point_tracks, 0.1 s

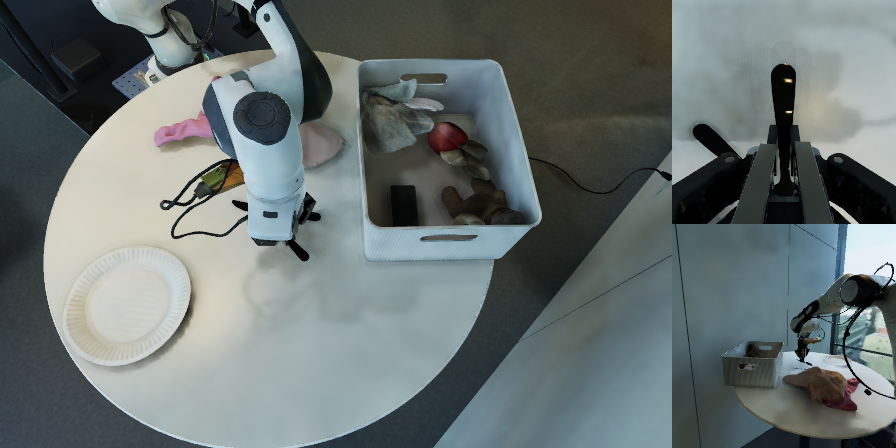R -93 24 820, -2 45 90, -75 59 -30, 12. Camera 778, 1 -46 -89
0: (280.8, 206.1, 0.713)
1: (293.6, 231.5, 0.825)
2: (280.3, 241.6, 0.815)

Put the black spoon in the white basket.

0: (284.1, 177.4, 0.647)
1: (295.2, 211.6, 0.757)
2: (286.2, 218.3, 0.751)
